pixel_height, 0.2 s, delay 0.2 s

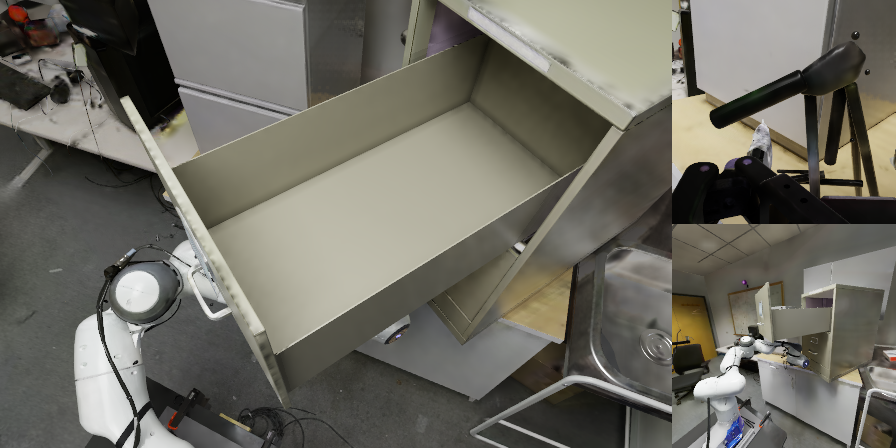R 3 919 634, -40 8 91, 91 -5 40, 83. Camera 1104, 1 83 56, 100 -1 0

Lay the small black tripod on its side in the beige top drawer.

R335219180497499501501
